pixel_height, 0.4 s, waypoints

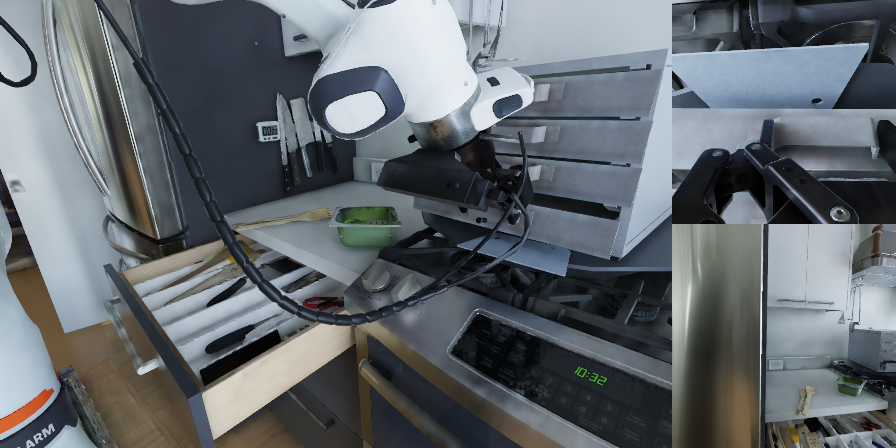R 223 178 507, 48 80 36, -60 0 80, 75. Camera 339, -2 33 94, 100 7 0

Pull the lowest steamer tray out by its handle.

R458224162500499499485
